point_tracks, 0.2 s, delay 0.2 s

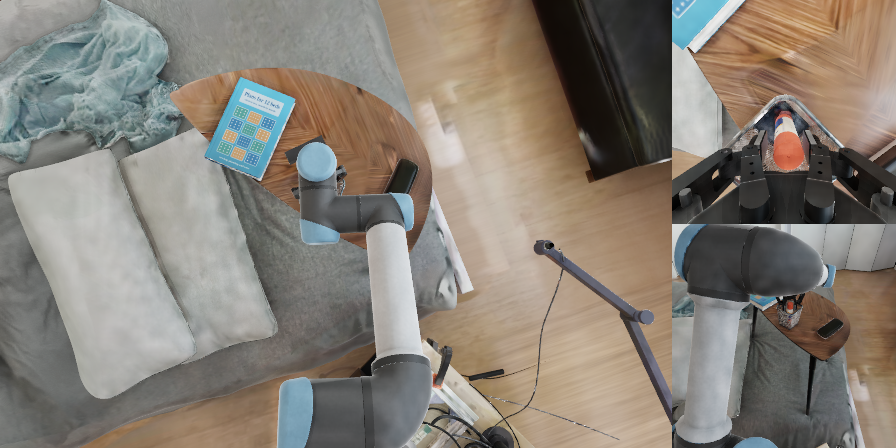R -39 -89 1307, 0 11 99, 90 -43 5, 38. Camera 1361, 0 -11 -99
0: (318.8, 178.3, 1.188)
1: (309.5, 193.0, 1.306)
2: (330.8, 182.9, 1.309)

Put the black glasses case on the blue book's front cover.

0: (318.9, 174.9, 1.145)
1: (309.4, 190.2, 1.263)
2: (331.3, 180.0, 1.266)
